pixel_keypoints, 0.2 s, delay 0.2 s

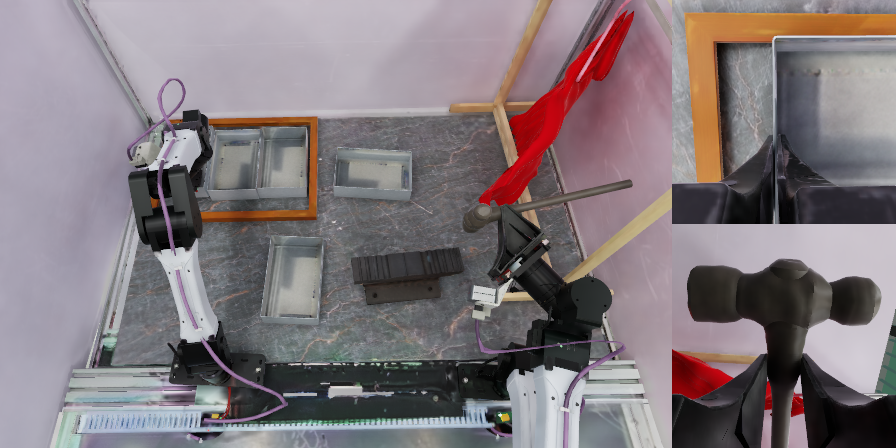R 293 -14 772, -64 -72 28, -15 -24 -96, 26. L -396 -85 1131, -64 37 68, -2 -89 47, 3. Camera 998, -2 -48 -88

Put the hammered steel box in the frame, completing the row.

R719565494666488476668484507 L369424514351453512349460515
